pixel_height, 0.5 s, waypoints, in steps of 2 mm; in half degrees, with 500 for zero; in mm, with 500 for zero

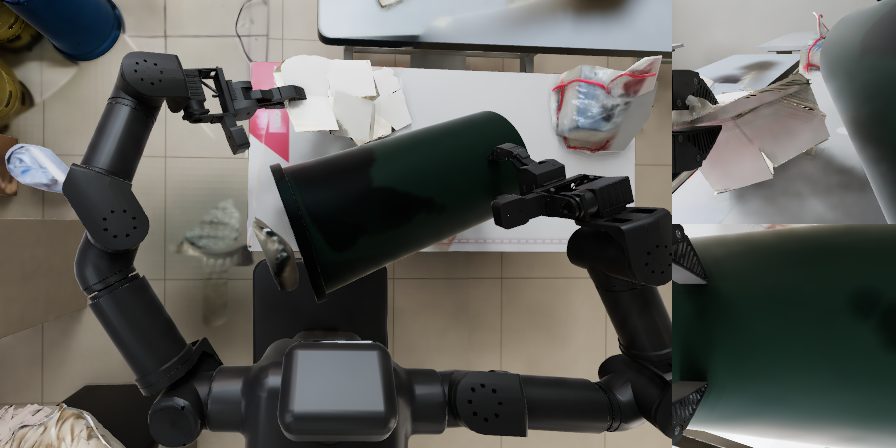R 404 743 105, -8 97 23, -31 -24 92, 89. L -41 807 302, 84 46 28, -44 89 -12, 14. Camera 1754, 6 100 0, 100 -6 0

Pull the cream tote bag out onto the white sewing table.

R495178504499500500497 L287116436495501506486
